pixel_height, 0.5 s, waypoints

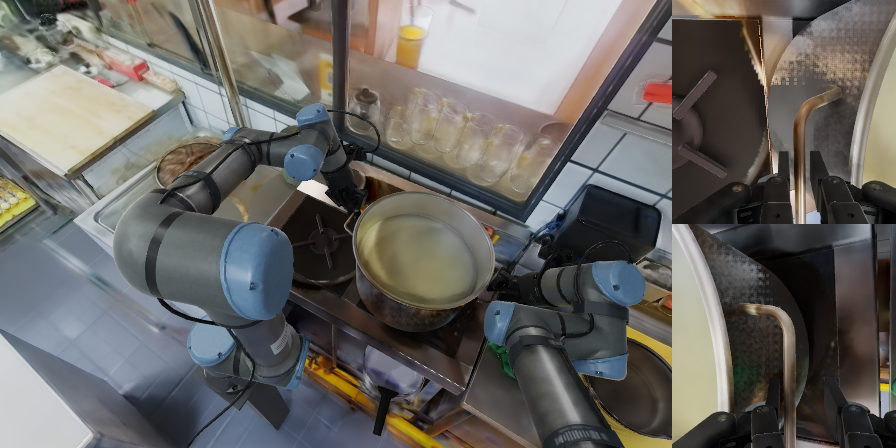R 397 819 392, -26 89 37, 76 42 -49, 32. L 53 805 624, 36 91 -22, 76 -42 -50, 16. Camera 1006, 0 81 59, 100 0 0

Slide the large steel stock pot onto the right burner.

R499293186500500500499 L356215200500500500499
